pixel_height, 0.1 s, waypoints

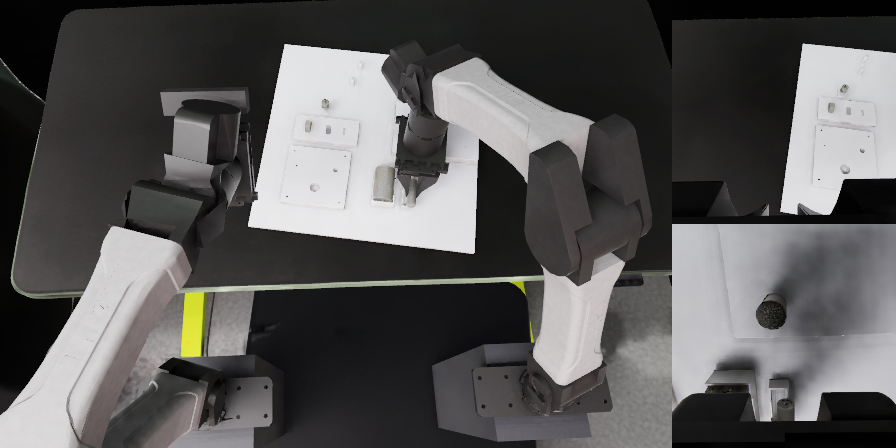R 124 744 332, 1 100 0, 99 -1 -13, 11. L -146 625 297, -3 71 70, 100 2 3, 25. Camera 786, 0 94 35, 100 0 0

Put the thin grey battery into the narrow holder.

R409190043503500502489 L234180161499500500501
